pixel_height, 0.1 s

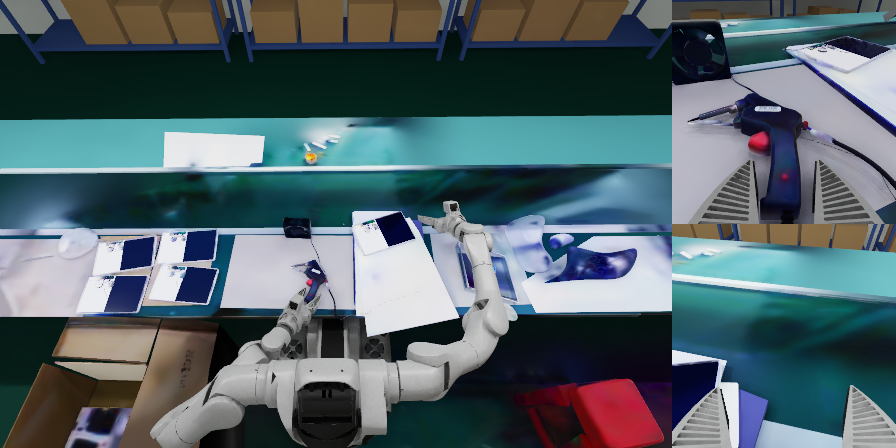R 416 1263 917, -16 65 74, 98 0 22, 119. L -108 1339 582, 32 53 78, 93 0 -37, 60. Camera 1360, -1 82 57, 100 1 0

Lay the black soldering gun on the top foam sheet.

R433215097500500500501 L312292021501500500490
